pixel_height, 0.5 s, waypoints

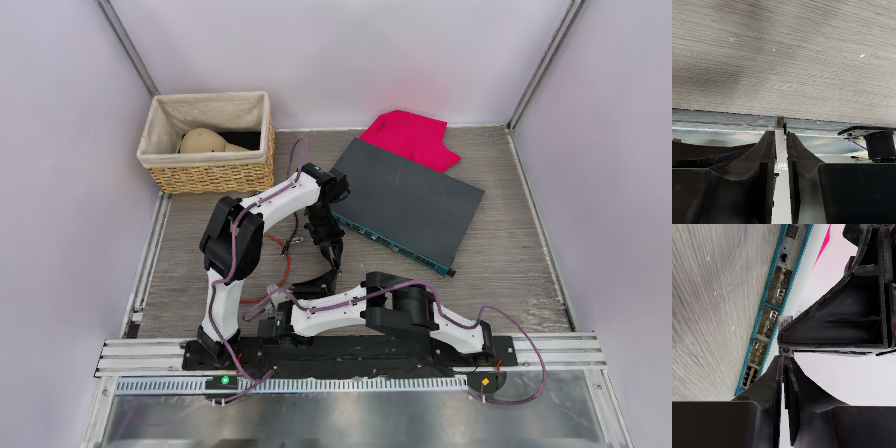R -37 869 351, 14 35 93, -15 -92 37, 0. L -28 874 391, 15 94 -31, 93 -3 37, 8. Camera 951, -2 87 50, 100 3 0

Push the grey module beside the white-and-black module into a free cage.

R326278088501501494534 L332262078499501502492
